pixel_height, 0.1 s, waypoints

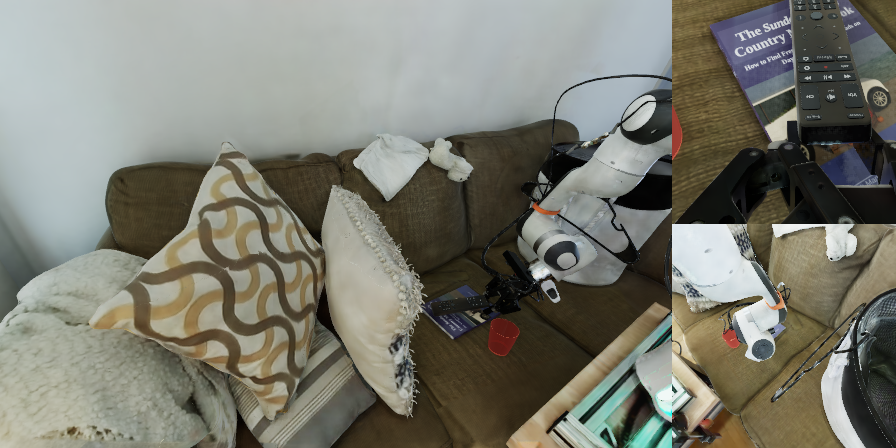R 533 800 736, -67 74 -2, -2 1 100, 45. Camera 998, 3 56 83, 100 -6 0

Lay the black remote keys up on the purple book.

R482308181502501500460
